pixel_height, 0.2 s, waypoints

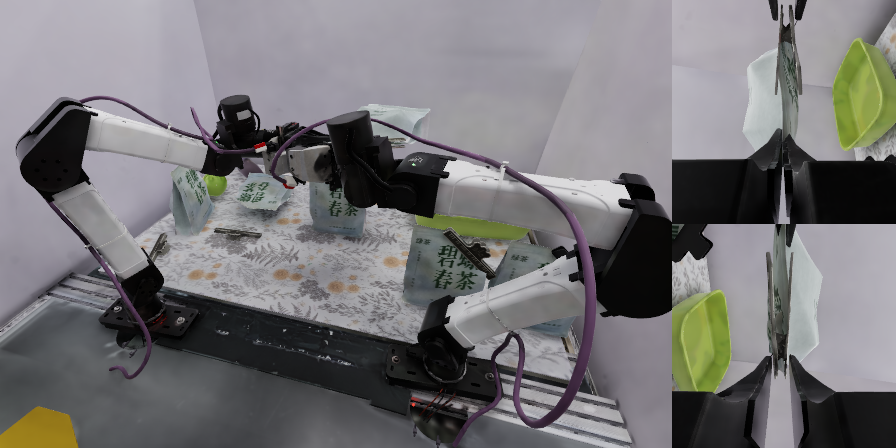R 58 237 579, -7 13 99, -5 -99 13, 13. L -14 246 660, 98 -6 -16, 4 99 -13, 0. Camera 576, 0 57 82, 100 1 0

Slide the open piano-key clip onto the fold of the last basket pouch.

R368150340500500500511 L330140330500500500499
